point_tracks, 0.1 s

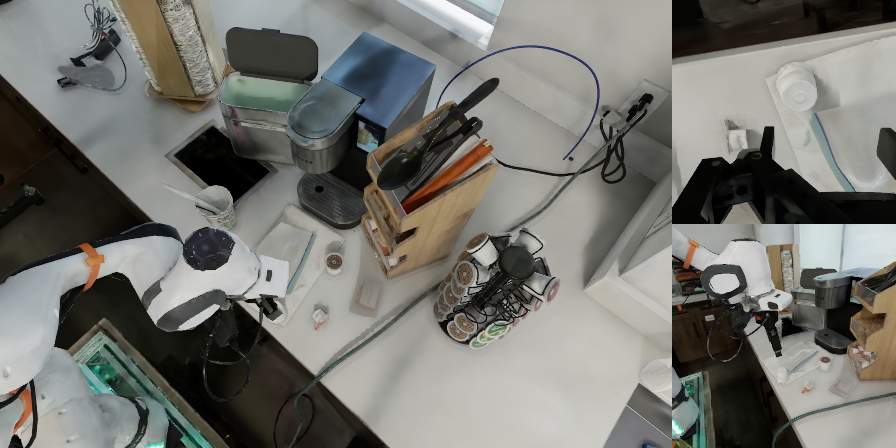R -155 154 950, 9 35 93, -62 -71 32, 74. Camera 1056, 0 -46 -89
0: (248.7, 283.2, 0.838)
1: (276.6, 312.6, 0.934)
2: (251.7, 279.0, 0.965)

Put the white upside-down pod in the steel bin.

0: (251.3, 289.8, 0.851)
1: (280.1, 319.3, 0.944)
2: (255.8, 285.9, 0.978)
